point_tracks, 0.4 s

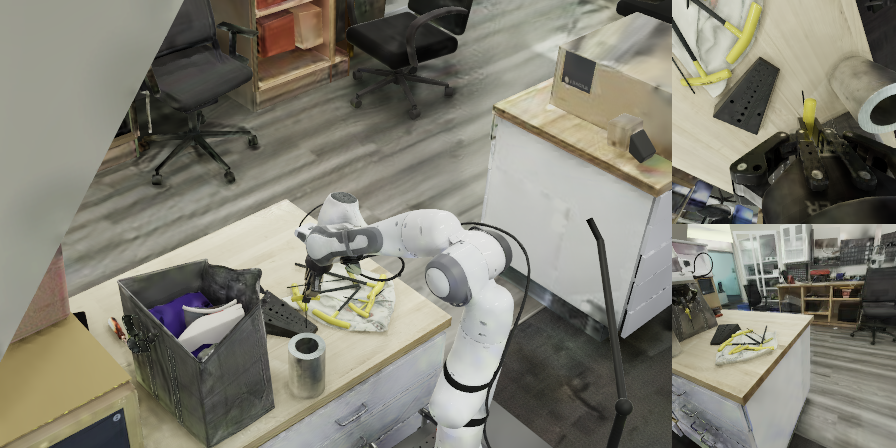R -81 200 2474, -29 78 55, 9 59 -80, 13. Camera 1827, 1 -81 -59
0: (318.7, 263.6, 2.409)
1: (306.1, 292.8, 2.488)
2: (306.9, 300.8, 2.461)

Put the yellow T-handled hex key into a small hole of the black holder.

0: (316.7, 265.5, 2.448)
1: (304.3, 295.8, 2.522)
2: (304.8, 300.6, 2.506)
